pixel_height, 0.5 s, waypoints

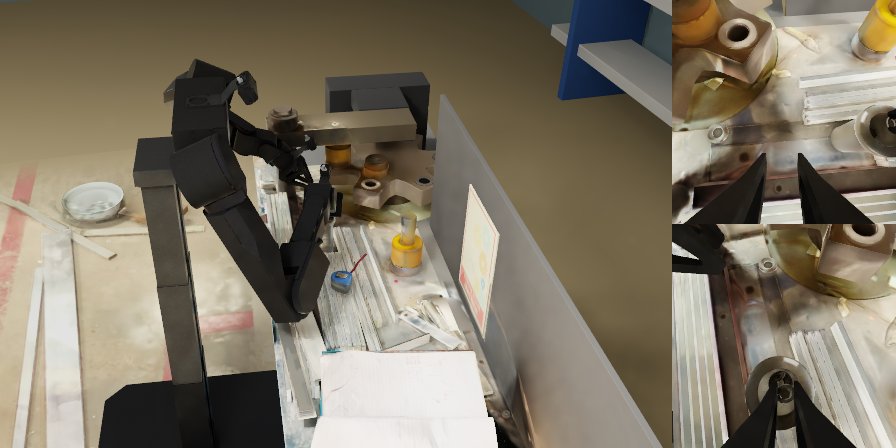R -27 1155 1744, 8 75 65, 99 -1 -11, 13. L -75 1132 1860, 67 74 3, 6 -1 -100, 24. Camera 1286, 0 56 83, 100 0 0

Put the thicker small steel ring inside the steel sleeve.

R324212131501500501512 L309183152501499500501
